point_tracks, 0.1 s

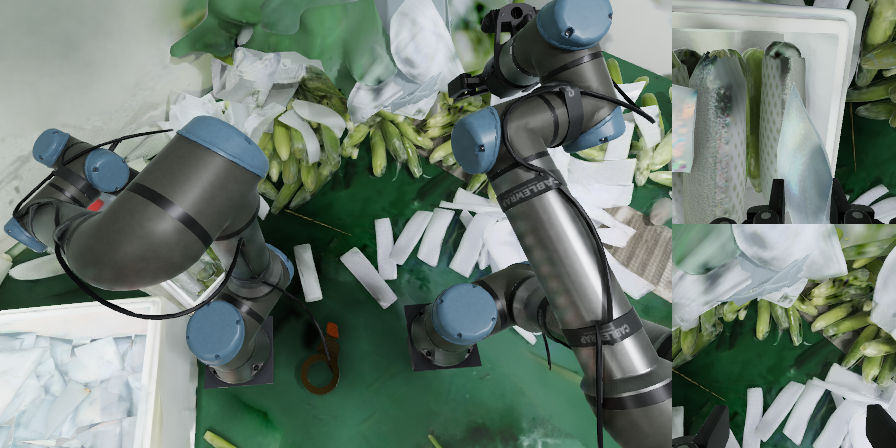R 282 -255 794, -3 -3 100, 100 -9 3, 87. L -437 -55 1046, 38 29 88, 52 -85 6, 30. Camera 1270, -1 -46 -89
0: (505.3, 74.9, 0.674)
1: (451.0, 97.8, 0.792)
2: (504.3, 93.6, 0.796)
10: (130.9, 185.6, 0.941)
11: (174.2, 194.8, 1.047)
12: (163.7, 211.1, 1.044)

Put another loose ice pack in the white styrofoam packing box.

10: (131.5, 186.4, 0.943)
11: (171.5, 200.4, 1.049)
12: (167.3, 206.9, 1.048)
